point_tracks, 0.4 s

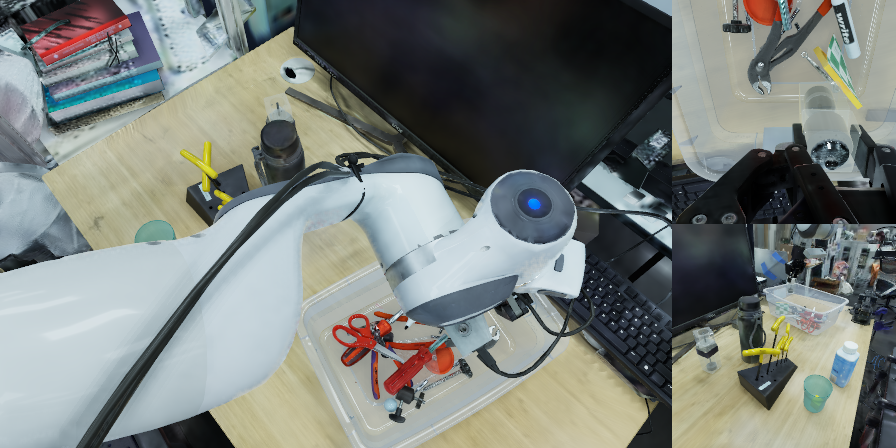R 230 97 682, 18 33 93, -46 -80 38, 38. Camera 854, 0 -45 -89
0: (494.4, 267.7, 0.571)
1: (493.8, 302.0, 0.671)
2: (472.0, 270.1, 0.693)

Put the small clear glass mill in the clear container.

0: (500.2, 285.9, 0.673)
1: (492.4, 306.5, 0.778)
2: (486.3, 296.6, 0.786)
